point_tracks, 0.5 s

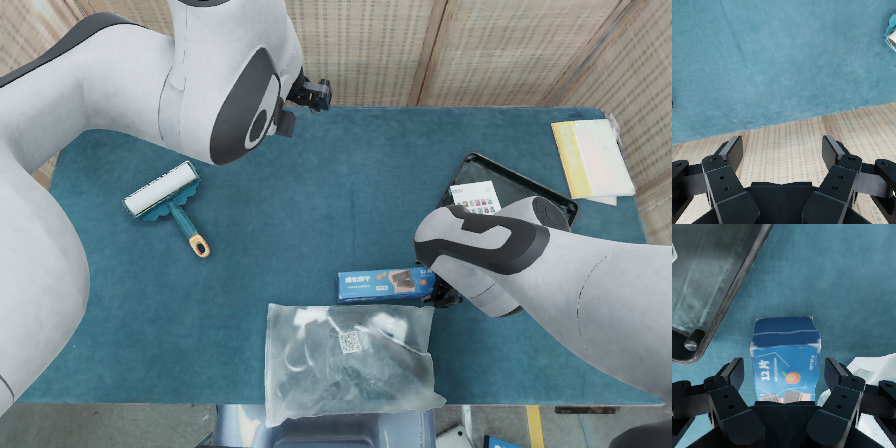R 184 115 838, -35 38 85, 6 92 -39, 72. L -71 -190 621, 7 0 100, -97 -22 7, 70. Camera 863, 1 -37 -93
0: (459.8, 262.0, 0.736)
1: (421.2, 258.5, 0.856)
2: (427.8, 301.4, 0.820)
10: (272.1, 71.2, 0.501)
11: (262.2, 94.7, 0.624)
12: (318.5, 106.3, 0.617)

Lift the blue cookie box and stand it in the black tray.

0: (457.4, 260.4, 0.740)
1: (419.5, 256.7, 0.860)
2: (425.9, 299.4, 0.825)
10: (272.1, 71.3, 0.501)
11: (262.2, 94.8, 0.624)
12: (318.5, 106.4, 0.617)
